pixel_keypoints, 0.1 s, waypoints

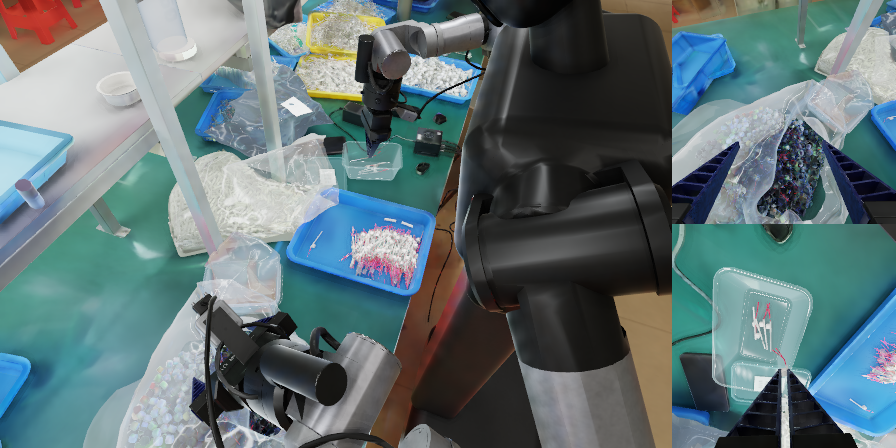R 94 -192 1087, -1 64 77, 22 75 -63, 8. L -168 192 597, -65 3 76, 60 -60 53, 103. Camera 819, 0 -63 -77

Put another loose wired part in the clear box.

R540358568536406560537412565
